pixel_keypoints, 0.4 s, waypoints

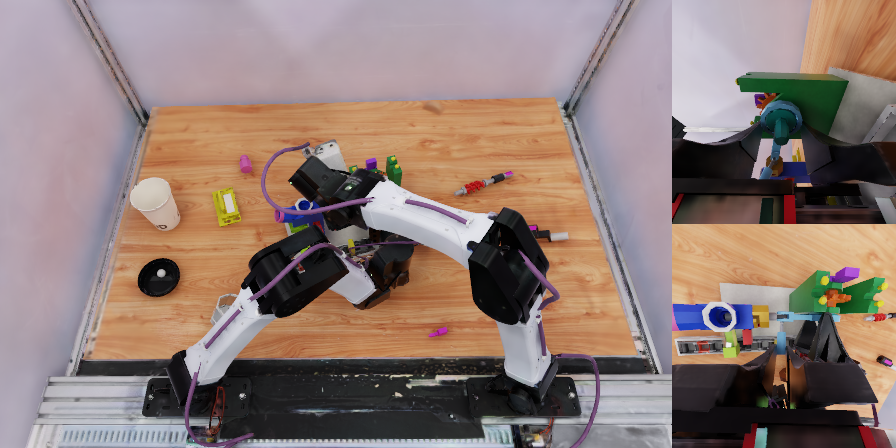R 18 -22 966, -1 -16 99, 93 -36 -5, 13. L 87 -53 1034, 3 -85 52, 8 52 85, 58. Camera 955, -4 -51 -86

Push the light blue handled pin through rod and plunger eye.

R513499496506488497515482497 L540536499540471484539456517
